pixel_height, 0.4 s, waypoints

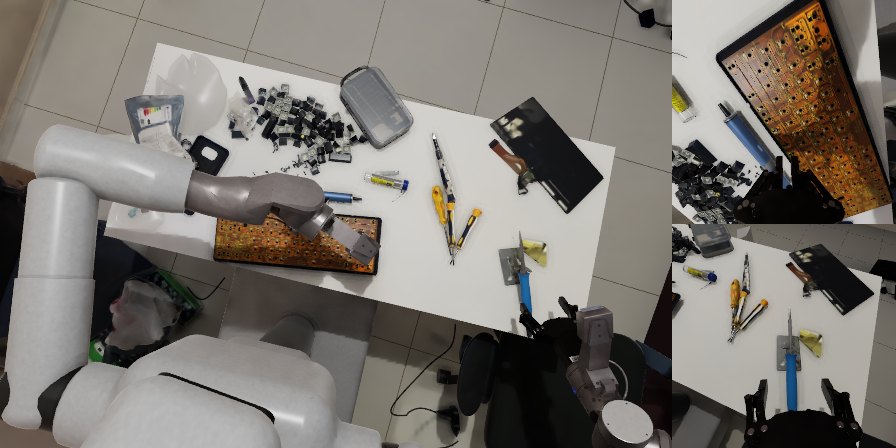R 394 913 -76, -12 74 67, 99 0 17, 69. L -58 971 110, -1 100 5, -57 3 -82, 10. Camera 1024, -1 100 9, 100 1 0

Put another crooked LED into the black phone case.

R544307111500500500501 L328218044500500500501
